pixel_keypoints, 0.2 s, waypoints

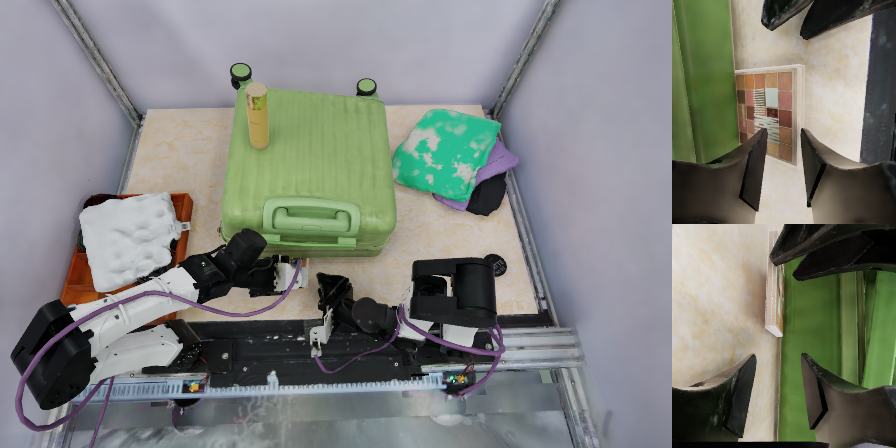R -37 150 937, -83 -30 47, -2 -83 -56, 46. L -136 135 928, 61 18 77, 3 97 -25, 32. Camera 956, 1 -46 -89

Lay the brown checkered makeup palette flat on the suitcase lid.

R527621500485604498484579502 L407574498446591500446562496
